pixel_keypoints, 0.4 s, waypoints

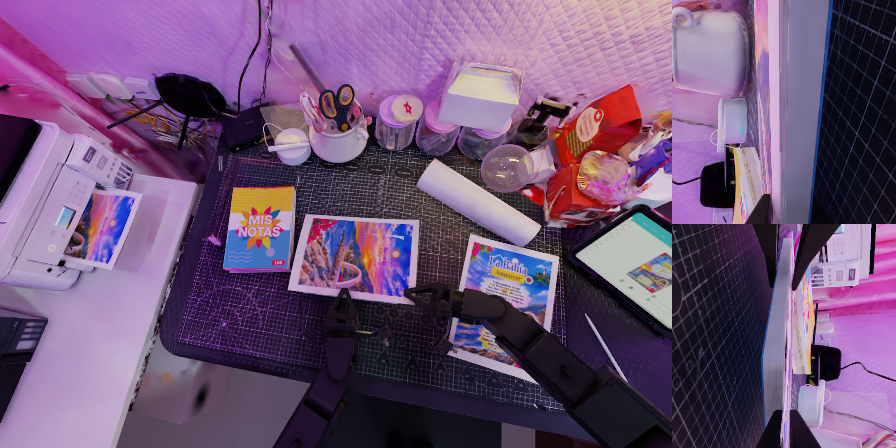R 163 155 737, -93 -15 34, -24 -44 -86, 3. L 21 163 769, 7 -83 56, 17 56 81, 15. Camera 828, -8 -32 -94

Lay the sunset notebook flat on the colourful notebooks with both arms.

R629622511572606505571603514 L507686504509608492508603507
